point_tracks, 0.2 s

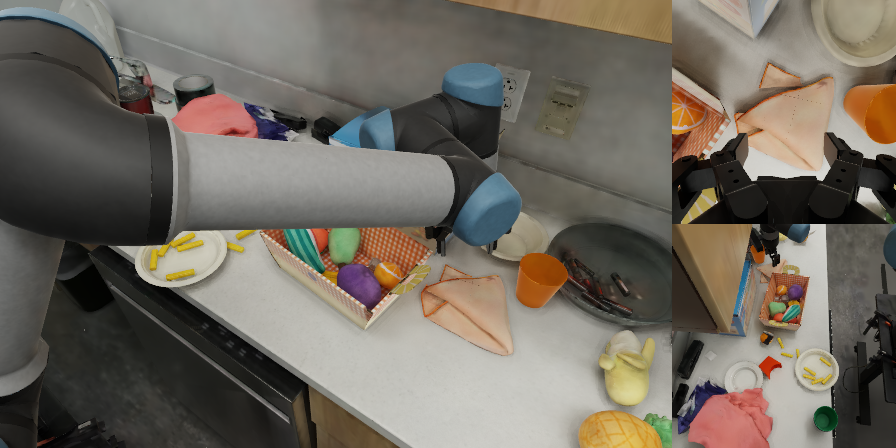R 219 39 758, 15 76 63, 99 -7 -15, 68. Camera 672, 0 -74 -68
0: (468.5, 189.1, 0.682)
1: (439.3, 248.5, 0.764)
2: (493.0, 245.2, 0.751)

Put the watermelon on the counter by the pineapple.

0: (400.6, 164.8, 0.707)
1: (369.2, 225.0, 0.781)
2: (417.8, 219.4, 0.792)
